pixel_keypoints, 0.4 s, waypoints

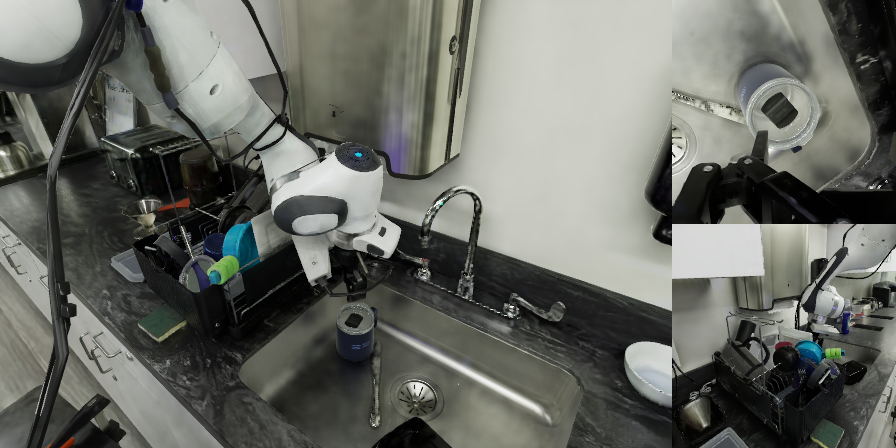R 18 125 828, -4 66 75, -34 -71 61, 84. Camera 606, -3 -86 -51

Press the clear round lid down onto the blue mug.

R510536496515620493498558498
